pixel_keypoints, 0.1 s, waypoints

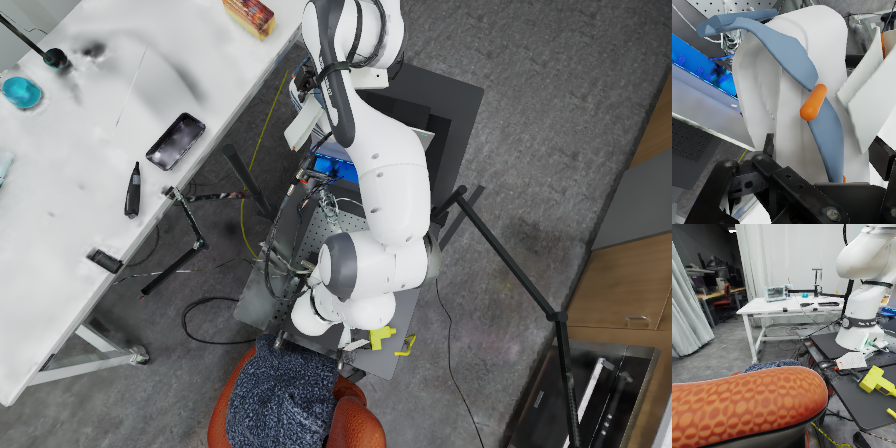R -50 -310 892, -38 37 85, -86 20 -47, 80. Camera 1273, 0 -25 -97

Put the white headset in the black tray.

R499256489490313478469313497
